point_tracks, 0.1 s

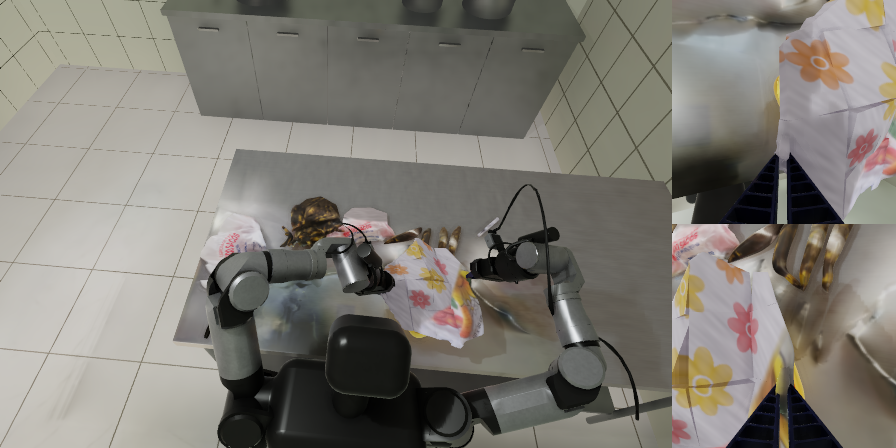R 414 162 1151, -34 22 92, 94 17 31, 9. L 137 203 1114, 39 35 85, 92 -20 -34, 9. Camera 1217, 2 -57 -82
0: (498.1, 272.5, 1.041)
1: (465.6, 275.6, 1.146)
2: (473.4, 276.8, 1.155)
10: (369.3, 283.4, 1.011)
11: (386.5, 291.1, 1.109)
12: (377.1, 292.5, 1.119)

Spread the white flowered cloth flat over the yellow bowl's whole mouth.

0: (498.6, 274.7, 1.053)
1: (467.7, 277.7, 1.160)
2: (473.0, 278.6, 1.166)
10: (368.9, 285.9, 1.022)
11: (384.3, 293.8, 1.121)
12: (378.0, 294.6, 1.128)
